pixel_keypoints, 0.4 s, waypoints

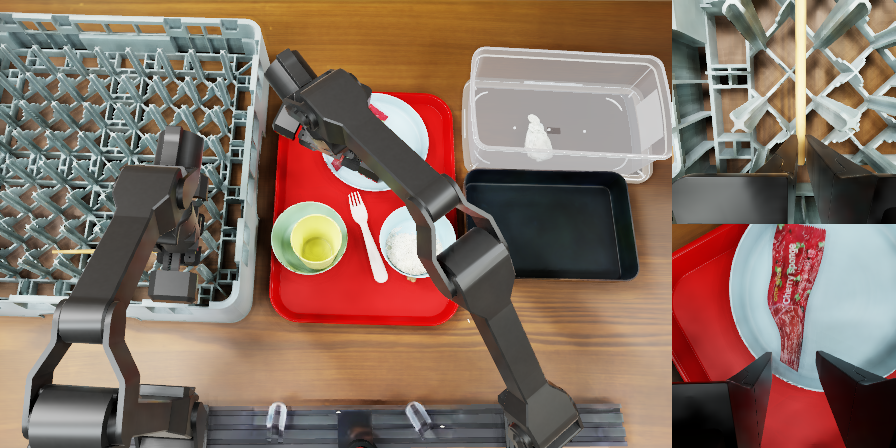R 6 -124 917, 11 5 99, 88 46 -12, 31. L -228 38 856, -14 30 94, 3 -95 31, 4. Camera 900, 0 -31 -95

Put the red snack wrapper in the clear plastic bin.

R494371547490386542519407539 L335489459347511467344546462
